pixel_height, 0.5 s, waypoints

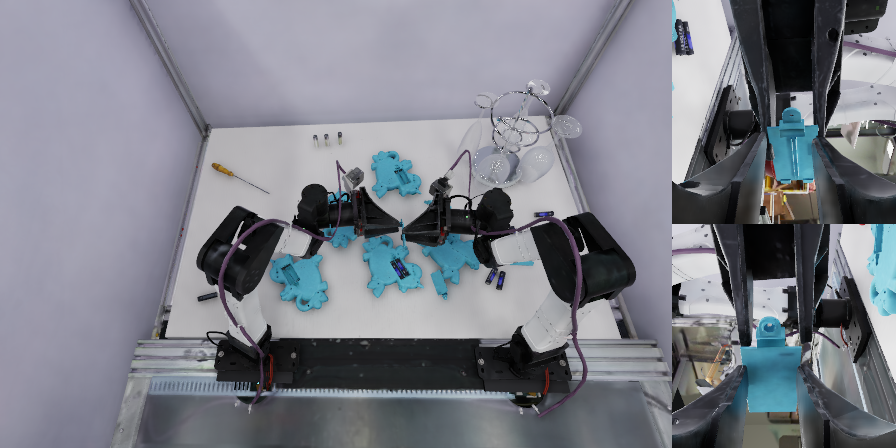R 113 757 398, -99 -1 11, 0 100 2, 28. L 82 759 420, 100 2 8, 2 -100 -8, 27. Camera 934, -6 87 49, 100 6 0

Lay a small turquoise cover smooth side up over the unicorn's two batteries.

R414243133494519460472 L377247124564466544481
